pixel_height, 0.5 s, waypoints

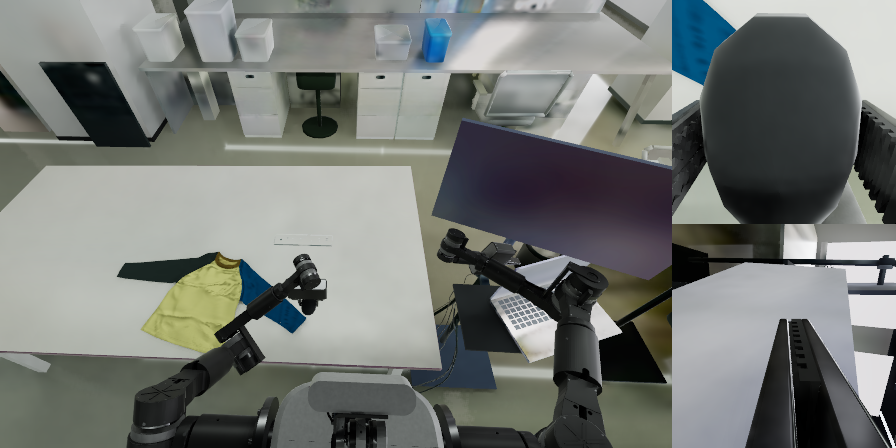R 620 975 636, 96 28 9, 28 -96 2, 0. L -120 1151 572, 0 100 0, 100 0 -4, 60. Camera 1336, -1 77 64, 100 1 0

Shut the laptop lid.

R522264368499502492501 L309302185500501500495
